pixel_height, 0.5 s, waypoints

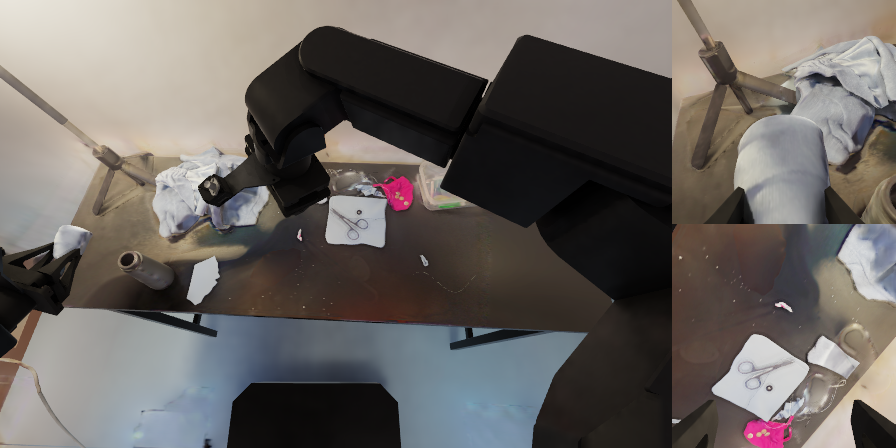R -77 395 240, -15 98 8, -53 -15 84, 65. L -460 484 181, 16 38 91, 96 17 -24, 34. Camera 659, -1 90 43, 100 2 0

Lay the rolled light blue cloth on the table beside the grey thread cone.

R288191264500500500501 L091271080489476485494
